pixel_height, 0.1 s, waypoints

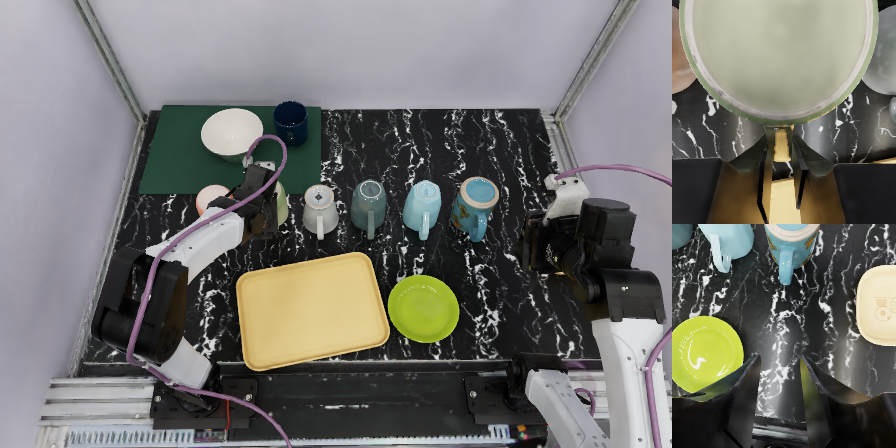R 341 726 382, -13 64 76, 99 2 15, 34. L -154 887 508, 1 83 56, 100 -2 2, 14. Camera 958, 0 86 51, 100 0 0

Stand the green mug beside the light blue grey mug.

R529244237498500498501 L264230070500498502486
